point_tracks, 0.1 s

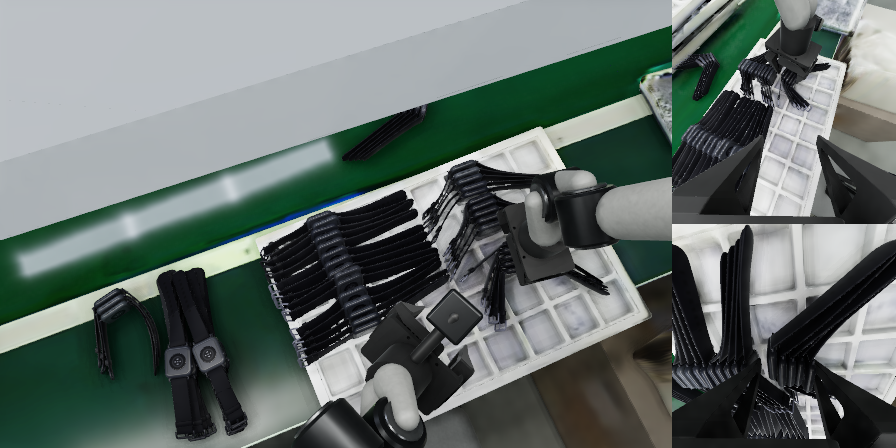R 264 39 876, -3 24 97, 25 94 -23, 60. L 124 131 727, 51 -26 82, 71 66 -23, 64. Camera 891, 0 -33 -94
0: (548.2, 232.0, 0.760)
1: (509.3, 225.3, 0.885)
2: (526.8, 277.5, 0.867)
10: (395.9, 379.9, 0.629)
11: (465.5, 357.6, 0.717)
12: (412.9, 308.6, 0.737)

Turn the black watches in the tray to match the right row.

0: (557.8, 225.7, 0.726)
1: (516.1, 220.2, 0.851)
2: (533.9, 274.6, 0.833)
10: (396.2, 380.8, 0.630)
11: (465.4, 359.1, 0.718)
12: (412.6, 309.6, 0.738)
